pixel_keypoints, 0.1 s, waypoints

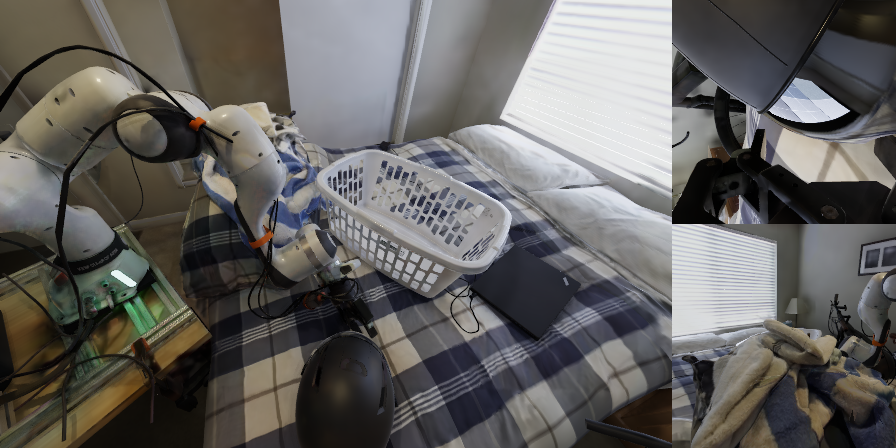R 85 309 677, 52 84 -15, -34 36 87, 88. Camera 732, 1 -72 -69

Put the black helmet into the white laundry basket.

R511611458546674454525669471
